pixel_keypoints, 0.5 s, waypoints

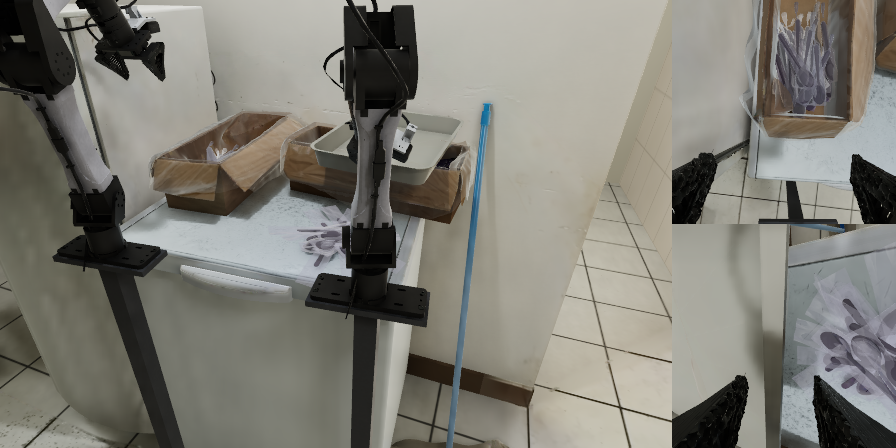R 86 -136 965, 19 62 76, -40 75 -52, 46. L -439 -340 951, 12 55 83, 97 12 -22, 94. Camera 542, 0 -87 -50

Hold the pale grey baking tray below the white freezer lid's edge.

R531362521542409518533435523
